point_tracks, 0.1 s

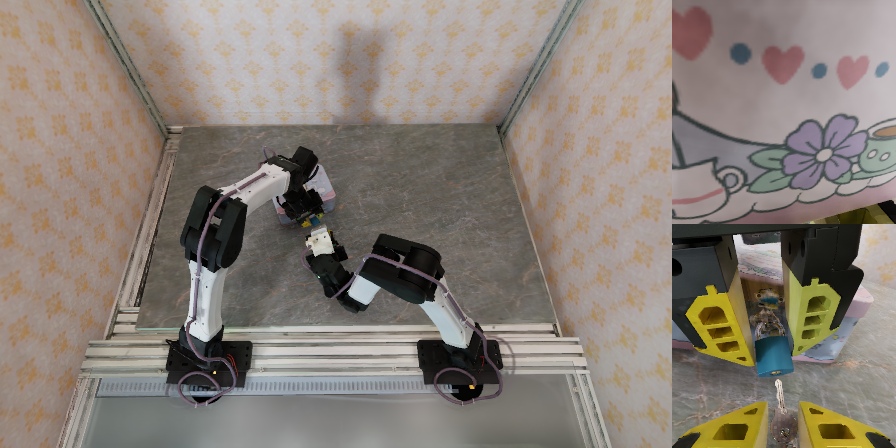R -41 30 1036, -22 -72 66, 94 -34 -7, 13. L -65 -16 1057, 29 45 84, 87 -49 -4, 23. Camera 963, 1 -49 -87
0: (330.2, 269.0, 0.958)
1: (315.8, 236.7, 1.038)
2: (326.8, 232.6, 1.035)
10: (297.2, 196.8, 0.956)
11: (319.7, 214.7, 1.056)
12: (306.5, 222.1, 1.058)

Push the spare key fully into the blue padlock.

0: (330.2, 267.9, 0.965)
1: (316.3, 235.8, 1.045)
2: (326.5, 232.1, 1.043)
10: (297.2, 196.7, 0.956)
11: (316.1, 216.7, 1.056)
12: (310.1, 220.1, 1.057)
